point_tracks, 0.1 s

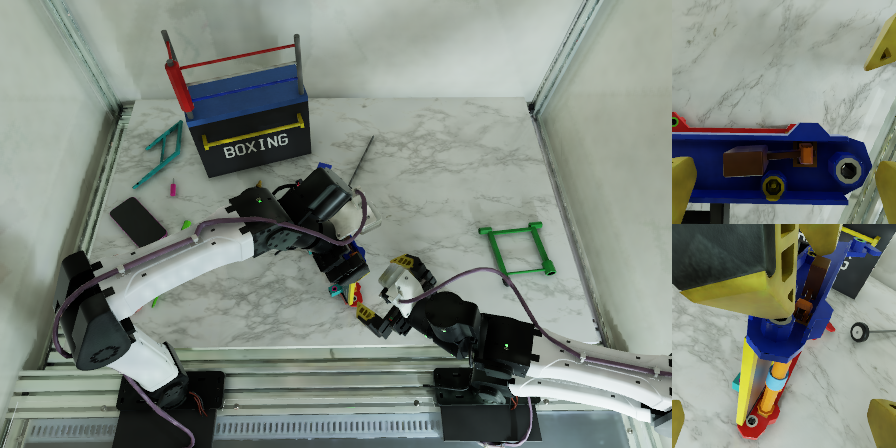R 80 112 835, -66 -40 63, 63 -75 19, 92. L 21 40 831, 50 21 84, 44 78 -45, 91. Camera 946, 1 -50 -87
0: (431.9, 319.9, 0.759)
1: (360.5, 309.5, 0.824)
2: (398.1, 261.5, 0.845)
10: (311.7, 233.3, 0.730)
11: (361.7, 271.2, 0.806)
12: (334.0, 222.3, 0.856)

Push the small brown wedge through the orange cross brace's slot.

0: (432.0, 319.9, 0.759)
1: (360.5, 309.5, 0.824)
2: (398.1, 261.4, 0.845)
10: (316.3, 237.2, 0.734)
11: (366.6, 273.6, 0.810)
12: (338.2, 224.5, 0.860)
